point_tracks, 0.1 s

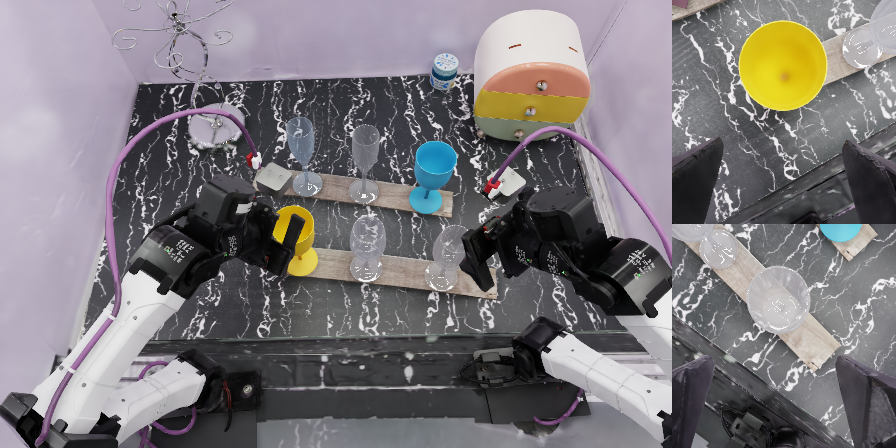R 244 39 795, -44 -19 88, 80 -54 28, 91. L -115 25 828, 37 -20 91, 87 43 -26, 91. Camera 962, -3 -47 -88
0: (544.9, 267.8, 0.690)
1: (460.7, 266.7, 0.780)
2: (508.8, 229.5, 0.811)
10: (228.6, 257.1, 0.719)
11: (296.2, 253.3, 0.814)
12: (242.1, 224.9, 0.842)

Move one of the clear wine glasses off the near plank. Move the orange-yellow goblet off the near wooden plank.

0: (542.0, 270.0, 0.697)
1: (459.5, 271.9, 0.788)
2: (505.9, 233.3, 0.819)
10: (228.1, 257.0, 0.724)
11: (295.6, 254.4, 0.818)
12: (242.4, 225.1, 0.847)
